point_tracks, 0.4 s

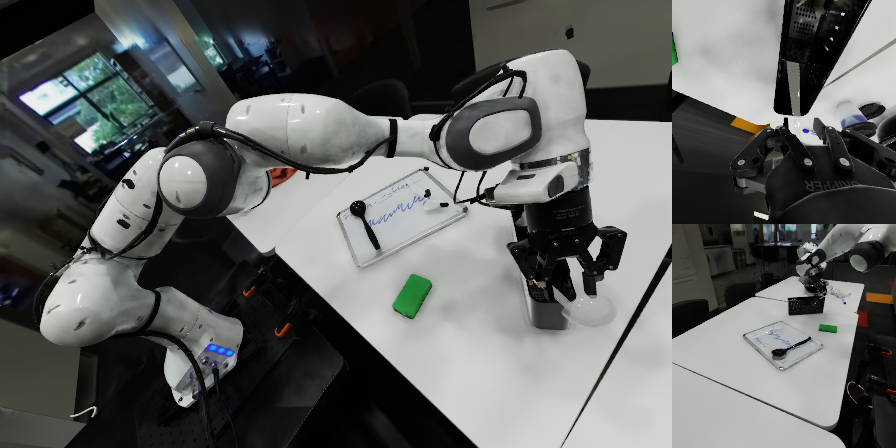R 362 105 419, 30 93 20, 90 -21 -37, 48. Camera 620, -42 -66 -63
0: (558.0, 219.5, 0.396)
1: (542.7, 294.3, 0.432)
2: (596.0, 289.2, 0.407)

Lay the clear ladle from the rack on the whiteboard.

0: (562.5, 228.6, 0.386)
1: (547.1, 304.5, 0.422)
2: (602.1, 299.8, 0.396)
